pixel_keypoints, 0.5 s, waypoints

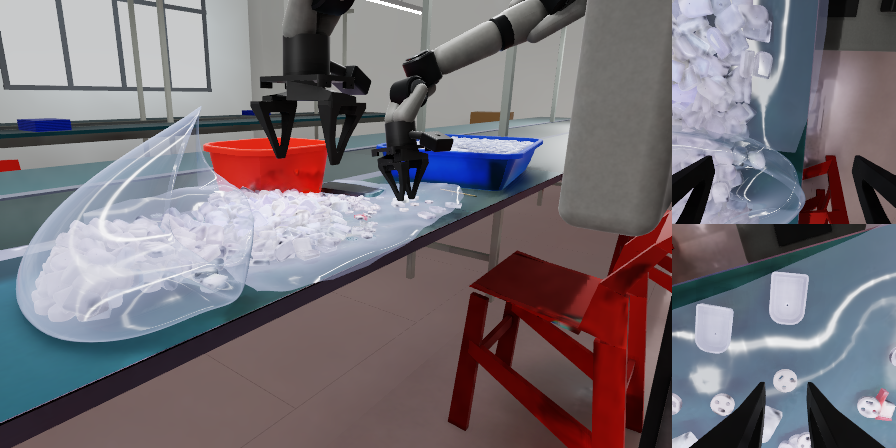R 133 -57 860, 10 99 12, -82 15 -55, 26. L -37 -91 569, -1 97 25, 78 17 -61, 89. Camera 213, 0 -96 -27

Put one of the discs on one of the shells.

R563375507576467505560471509 L472243500507399498443390499
